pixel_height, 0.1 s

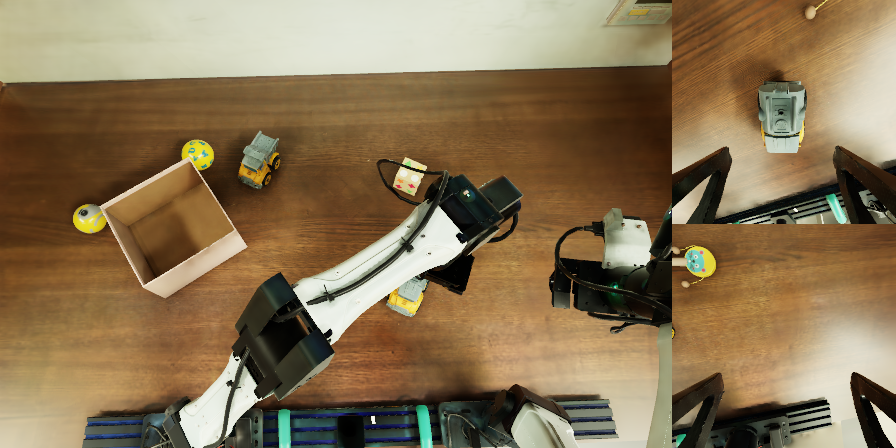R 374 597 134, 13 96 27, 99 -10 -12, 95. L 145 672 178, 0 100 -1, 92 0 -40, 80. Camera 792, 0 93 36, 100 0 0

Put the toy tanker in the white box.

R589286196500500500500 L413280086500501502499
